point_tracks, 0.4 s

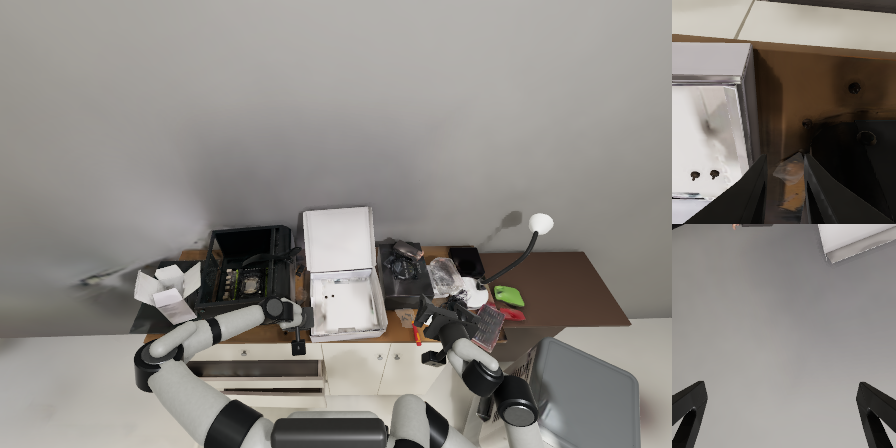R 249 192 744, 1 -45 89, -95 -28 -13, 89. L -121 342 1064, 1 46 89, -100 9 -3, 21. Camera 1127, -3 -66 -75
0: (456.4, 343.5, 0.637)
1: (460.1, 309.3, 0.751)
2: (418.8, 298.1, 0.737)
10: (296.5, 316.4, 0.957)
11: (294.9, 323.9, 1.063)
12: (306.9, 322.7, 1.064)

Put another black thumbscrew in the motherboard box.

0: (456.4, 343.5, 0.637)
1: (460.1, 309.3, 0.751)
2: (418.9, 298.1, 0.737)
10: (277.9, 324.5, 0.983)
11: (278.1, 330.8, 1.089)
12: (289.9, 329.5, 1.091)
